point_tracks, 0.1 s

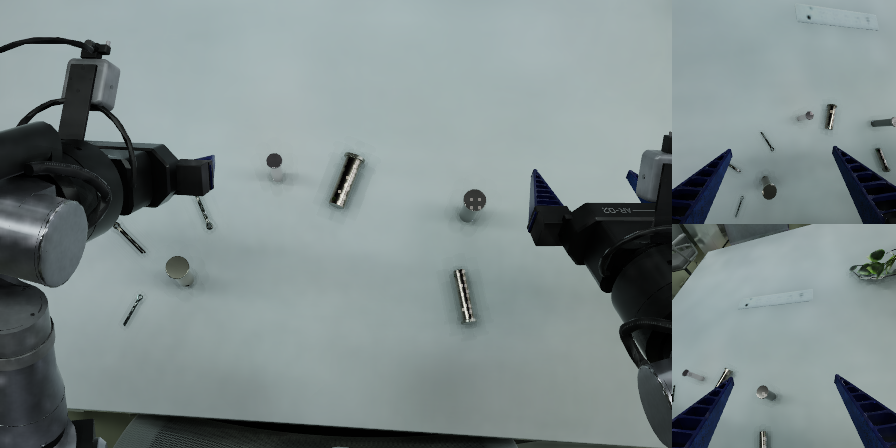R 249 -46 945, -19 -65 73, 97 -1 25, 103. L -176 -68 963, 29 -29 91, 96 7 -28, 103. Camera 1122, 0 -25 -97
0: (637.5, 259.6, 0.858)
1: (529.2, 177.1, 0.930)
2: (641.1, 177.8, 0.961)
10: (101.4, 187.5, 0.854)
11: (218.1, 160.0, 0.946)
12: (107.6, 154.3, 0.980)

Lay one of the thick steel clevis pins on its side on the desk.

0: (652.1, 220.8, 0.857)
1: (534.1, 158.3, 0.937)
2: (632.5, 182.7, 0.984)
10: (88.1, 148.5, 0.870)
11: (207.3, 148.7, 0.962)
12: (110.3, 170.0, 1.003)
